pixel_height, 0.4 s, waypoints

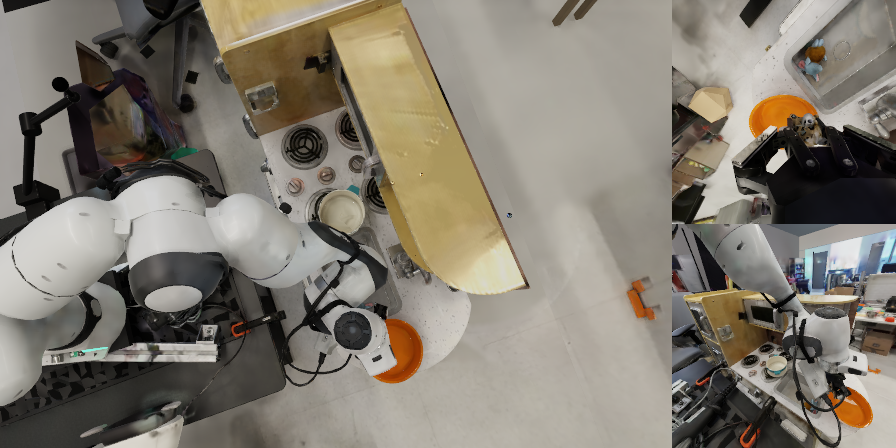R 99 1200 -68, 21 98 -7, 34 -1 94, 39. Camera 1370, 0 99 17, 100 0 0

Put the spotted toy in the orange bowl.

R383346140503517497461
